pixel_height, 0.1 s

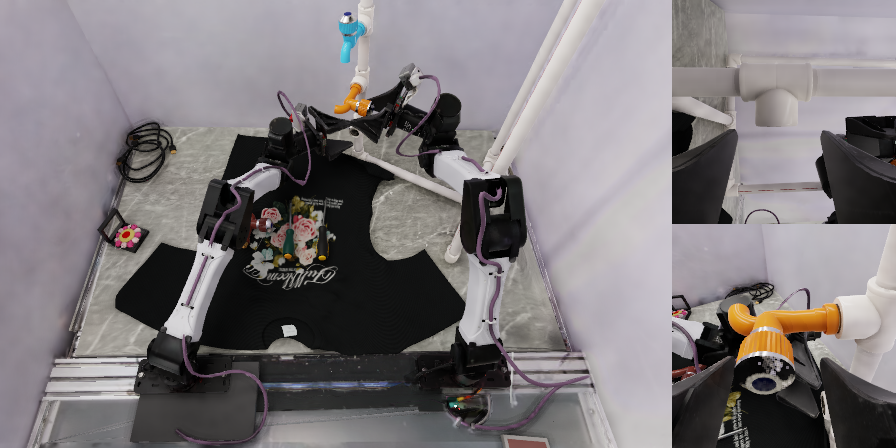R 83 670 730, -91 -12 40, 40 6 91, 73. L 54 800 787, 86 -5 50, -7 -100 2, 73. Camera 945, 3 85 53, 100 -3 0

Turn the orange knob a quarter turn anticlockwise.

R363105299501501500501 L351133143498500501499
